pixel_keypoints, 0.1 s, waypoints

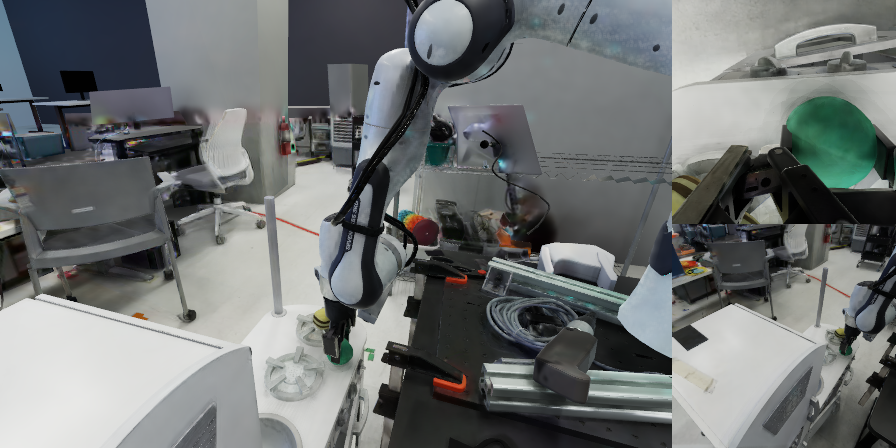R 10 301 830, 1 93 38, -37 35 -86, 54. Camera 627, 0 -92 -38

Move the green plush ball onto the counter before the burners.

R504626500507681480502695522
